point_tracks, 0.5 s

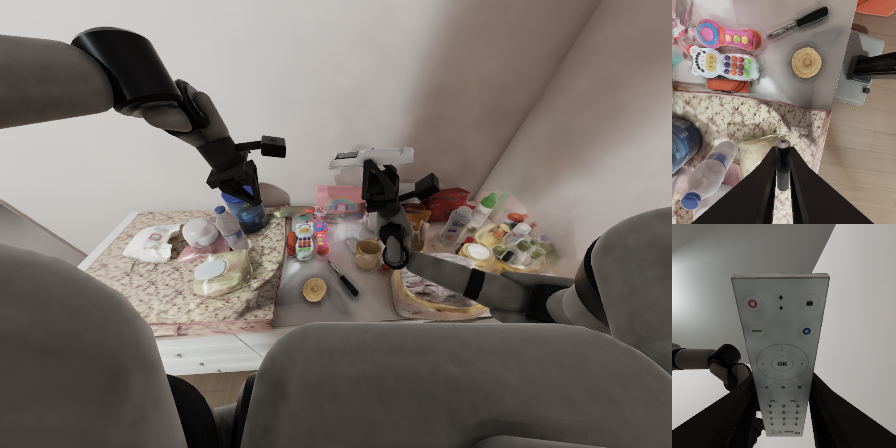R 67 -124 381, -43 -67 -61, 25 -74 63, 37. L -173 -52 421, 24 66 71, 23 68 -70, 10. Base. Camera 604, 1 -70 -72
0: (387.3, 204.9, 0.454)
1: (368.7, 168.2, 0.363)
2: (372.8, 152.5, 0.398)
10: (217.4, 147.2, 0.336)
11: (254.6, 203.9, 0.411)
12: (255.5, 195.7, 0.432)
base: (0.000, 0.000, 0.000)

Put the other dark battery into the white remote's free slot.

0: (387.3, 204.9, 0.454)
1: (370.0, 162.7, 0.374)
2: (371.5, 157.2, 0.387)
10: (239.3, 68.7, 0.289)
11: (278.6, 148.1, 0.364)
12: (282.4, 141.8, 0.380)
